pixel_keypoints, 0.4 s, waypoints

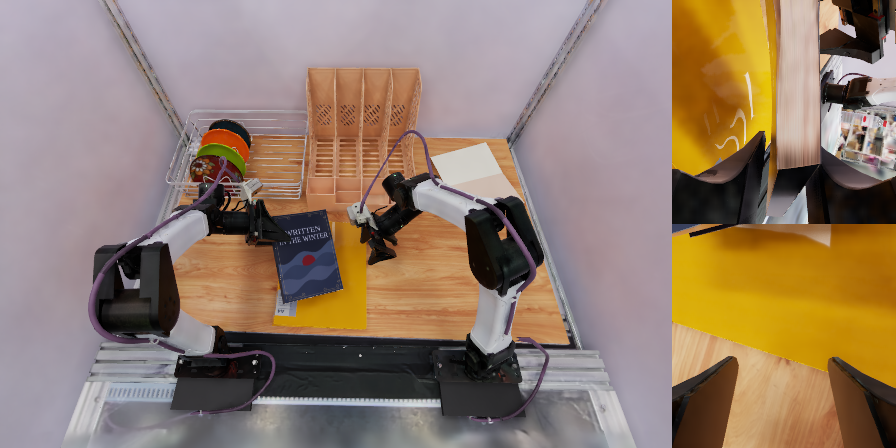R 84 71 874, -70 59 41, -26 -74 62, 68. L -131 34 813, 91 2 42, 41 -32 -86, 24. Camera 855, -1 -51 -86

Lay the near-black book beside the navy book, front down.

R595506459556555452550520458 L405506463458508458456509437
